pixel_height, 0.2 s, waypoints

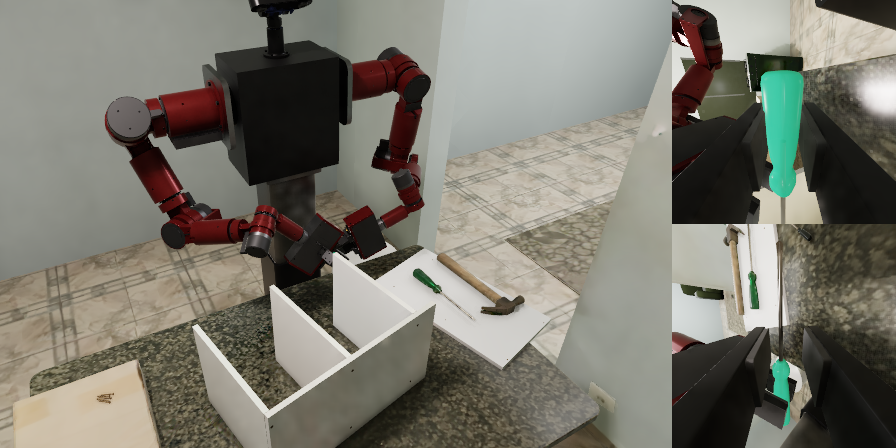R 10 890 1116, 67 71 22, -61 69 -40, 24. L -3 911 1191, -87 36 -34, 33 93 16, 20. Camera 1039, 0 56 83, 100 0 0

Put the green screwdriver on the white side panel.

R331258169499501500499 L341250129505499494480
